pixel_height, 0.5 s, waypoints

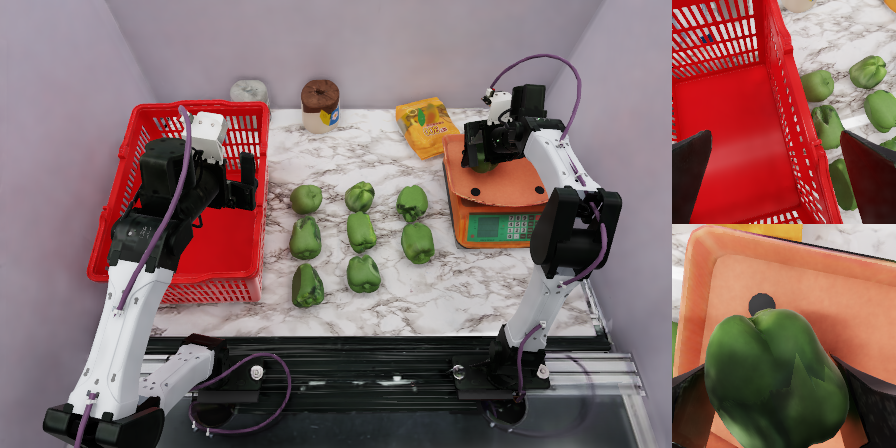R 359 820 649, -18 80 58, 97 5 24, 85. L -201 621 449, 19 44 88, 98 0 -22, 104. Camera 959, 0 87 49, 100 0 0

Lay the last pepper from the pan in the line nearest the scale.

R478164207505509496459 L226176338500500500500
